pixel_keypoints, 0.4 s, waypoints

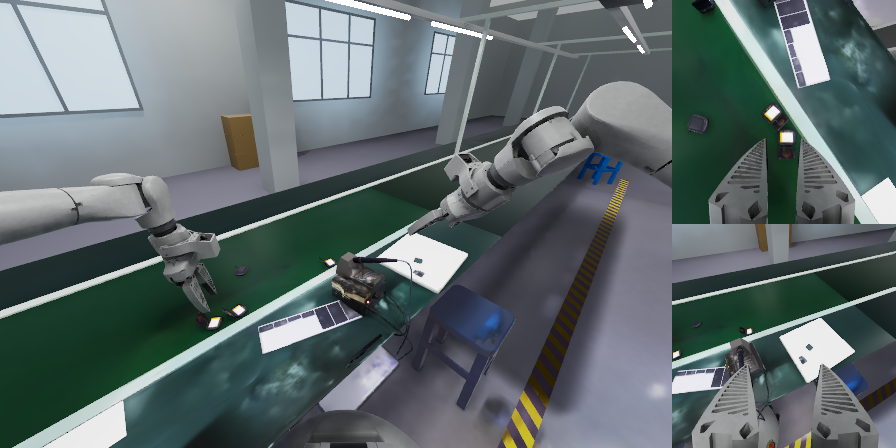R 261 10 672, -18 41 90, 95 -16 27, 119. L -369 217 709, 15 85 51, 14 49 -86, 57. Base. Camera 634, 0 -87 -50

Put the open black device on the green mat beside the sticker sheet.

R622475500574512502615500498 L354570505368634499377601509 B500500500
